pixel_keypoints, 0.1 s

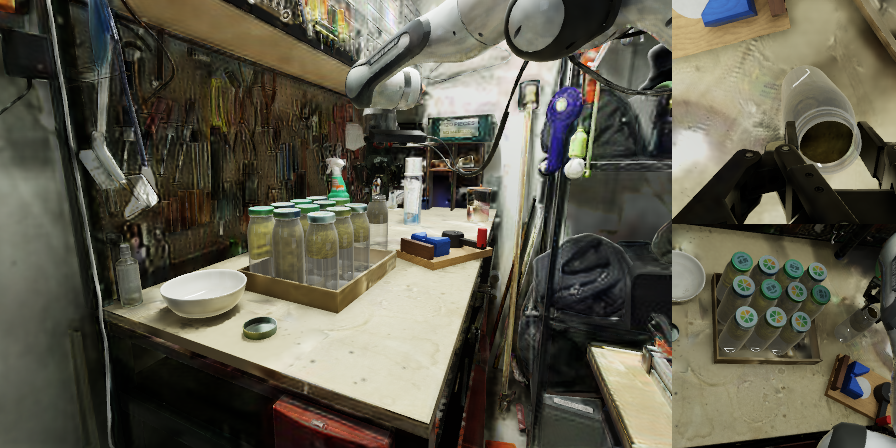R 116 -73 920, 1 98 18, -95 7 -30, 47. Camera 262, -1 -98 -19

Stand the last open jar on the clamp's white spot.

R543361487547428483538429495
